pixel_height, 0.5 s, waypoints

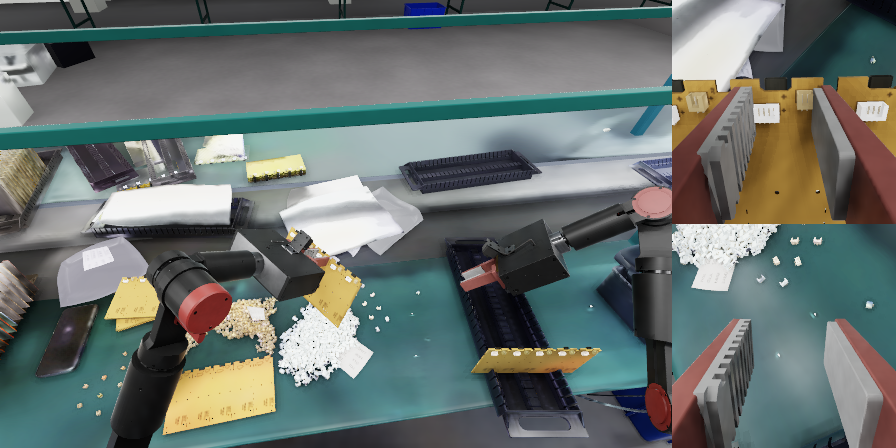R 259 519 368, -68 73 7, 41 30 86, 28. L -38 490 401, 55 61 57, 71 1 -70, 22. Base. Head 0 45. Camera 685, 0 70 71, 100 0 0

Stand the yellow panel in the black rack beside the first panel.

R374253208465524509499 L318257196500500500478 B500500501 E500499
